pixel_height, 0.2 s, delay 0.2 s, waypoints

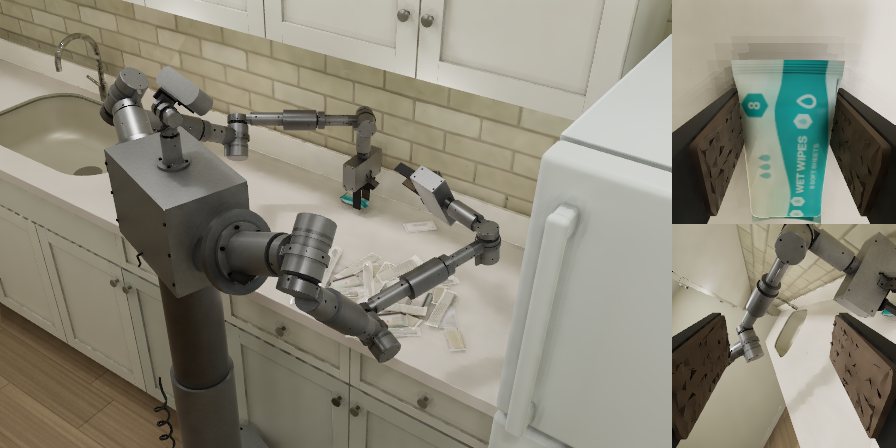R 176 972 1639, -58 -1 81, 40 87 30, 51. L 78 1249 1947, -1 100 0, -57 -1 -82, 39. Camera 1275, 0 56 83, 100 0 0

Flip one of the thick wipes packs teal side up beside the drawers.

R403176300499499500499 L361202023500500499496
